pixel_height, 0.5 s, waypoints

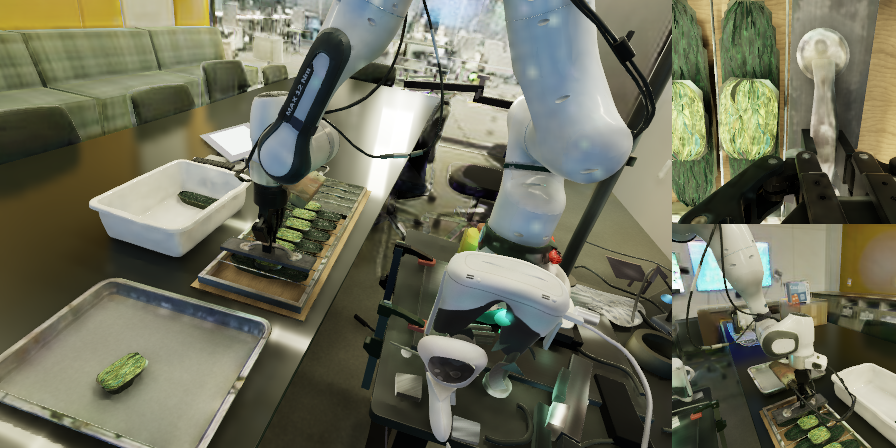R -97 502 736, 1 100 0, -27 0 -96, 19. Camera 586, 6 50 86, 99 -12 0

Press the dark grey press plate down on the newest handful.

R269245082501500500481
